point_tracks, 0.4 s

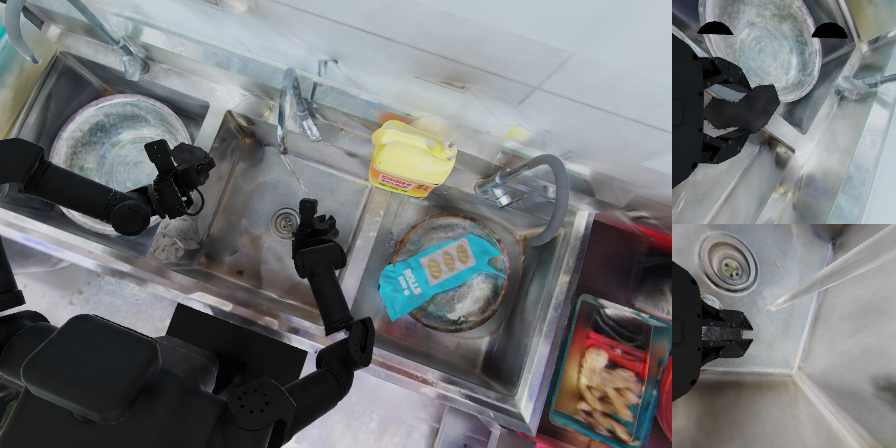R -31 -16 1286, 23 -31 92, 97 12 -20, 17. L -411 -172 1071, -15 -38 91, 96 -29 3, 71. Camera 1087, 0 -13 -99
0: (317.6, 230.7, 1.175)
1: (322.0, 218.8, 1.290)
2: (332.1, 220.0, 1.282)
10: (185.2, 175.7, 0.961)
11: (209.8, 160.5, 1.072)
12: (179.4, 169.4, 1.069)

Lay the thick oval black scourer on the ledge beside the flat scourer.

0: (317.5, 230.6, 1.175)
1: (323.1, 219.0, 1.289)
2: (330.9, 219.9, 1.283)
10: (185.2, 175.6, 0.961)
11: (208.7, 160.7, 1.072)
12: (180.4, 169.0, 1.069)
